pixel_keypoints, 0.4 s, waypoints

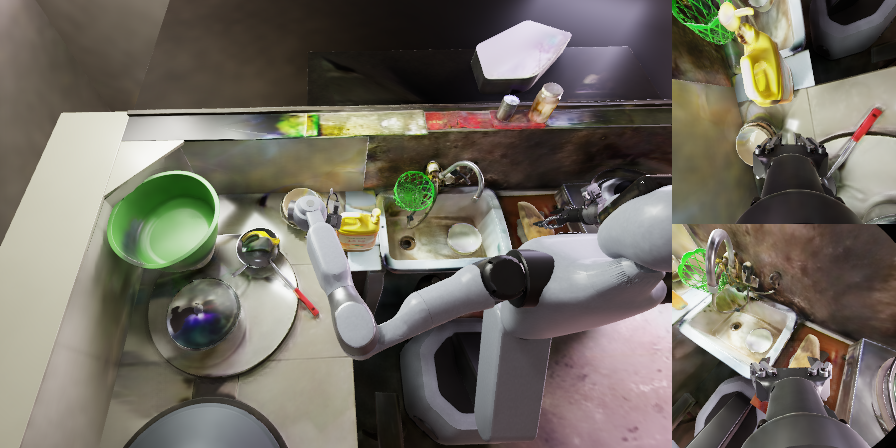R 745 -20 1372, -27 6 96, 85 -45 27, 89. L -75 29 1331, -1 21 98, -15 97 -21, 28. Camera 1486, 0 -50 -87

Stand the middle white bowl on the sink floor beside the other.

R734488500693503499717481501 L463472526464497522465474525
